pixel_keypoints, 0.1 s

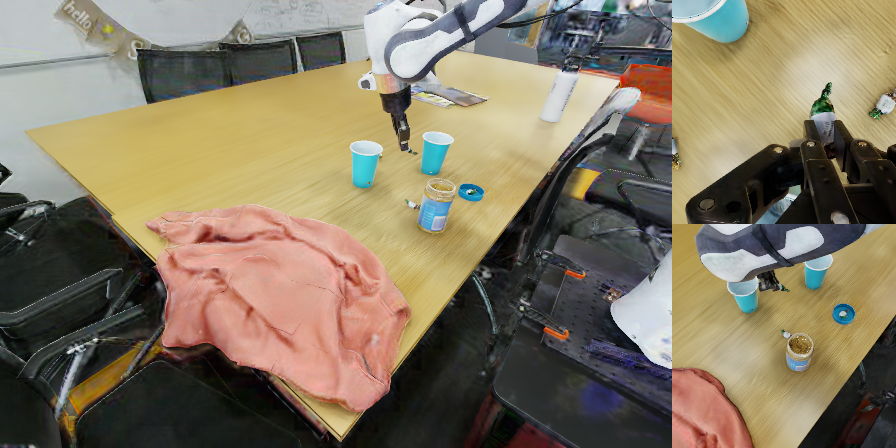R 188 -221 949, 29 70 66, 7 67 -74, 16. Camera 533, 5 -80 -60

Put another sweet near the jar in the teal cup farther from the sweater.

R579299498579361491581365503
